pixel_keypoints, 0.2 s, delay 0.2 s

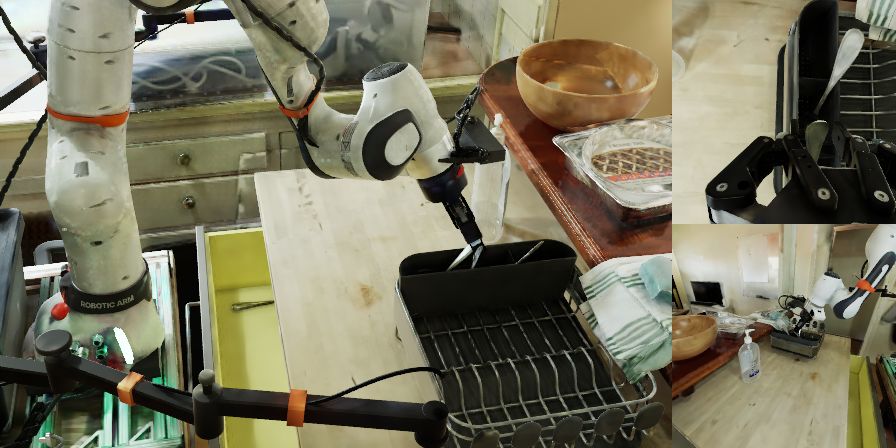R 231 28 1390, 47 73 49, 15 48 -86, 37. Camera 1007, 0 -82 -58

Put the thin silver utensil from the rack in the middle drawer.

R610445501637521490641530512
